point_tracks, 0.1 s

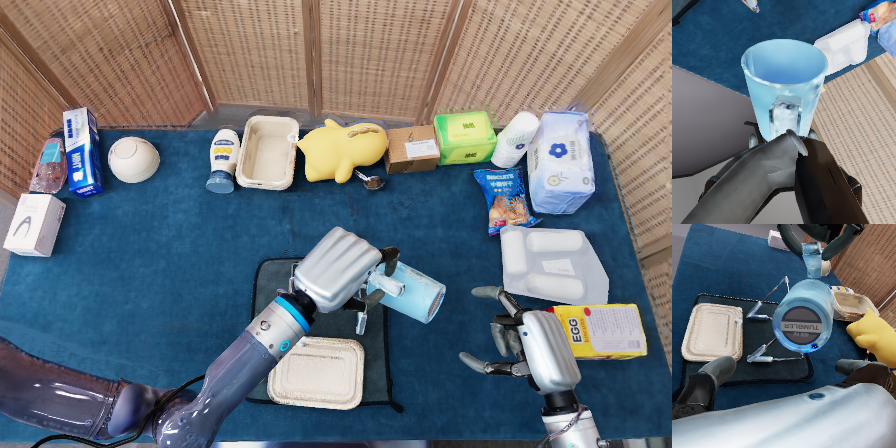R 210 155 610, -81 -13 58, 21 -97 8, 86, tips 1 76 137, -2 149 145, -20 74 102, -28 69 77, -43 71 65. L 72 86 589, 76 37 53, 42 -91 2, 21, tips 1 95 115, 20 120 140, 28 80 100, 37 74 77, 49 74 66. Camera 864, 1 -38 -93
0: (564.6, 351.0, 0.541)
1: (468.3, 361.2, 0.606)
2: (481.2, 291.9, 0.614)
3: (0.001, 0.076, 0.137)
4: (-0.002, 0.149, 0.145)
5: (-0.020, 0.074, 0.102)
6: (-0.028, 0.069, 0.077)
7: (-0.043, 0.071, 0.065)
10: (320.9, 256.5, 0.526)
11: (390.9, 270.4, 0.590)
12: (379.3, 295.8, 0.589)
13: (0.001, 0.095, 0.115)
14: (0.020, 0.120, 0.140)
15: (0.028, 0.080, 0.100)
16: (0.037, 0.074, 0.077)
17: (0.049, 0.074, 0.066)

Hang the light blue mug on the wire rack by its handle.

0: (560.3, 352.0, 0.544)
1: (468.7, 367.6, 0.616)
2: (474.2, 296.6, 0.616)
10: (320.3, 240.3, 0.513)
11: (382.6, 266.0, 0.585)
12: (374.8, 278.1, 0.586)
